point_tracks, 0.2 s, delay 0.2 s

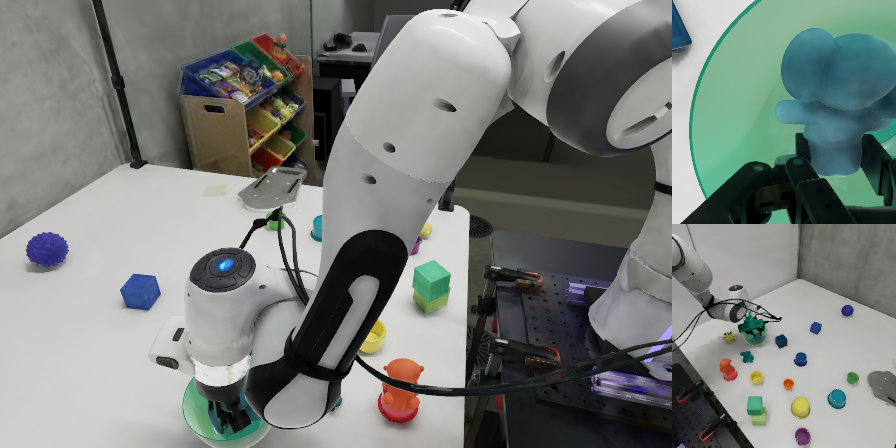R -184 307 673, -18 76 63, 60 59 -54, 38. Camera 659, 0 -83 -55
0: (221.3, 375.8, 0.598)
1: (213.0, 400.6, 0.689)
2: (229.3, 431.1, 0.658)

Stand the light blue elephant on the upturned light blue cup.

0: (217.1, 315.9, 0.556)
1: (214.4, 361.9, 0.635)
2: (218.5, 372.9, 0.622)
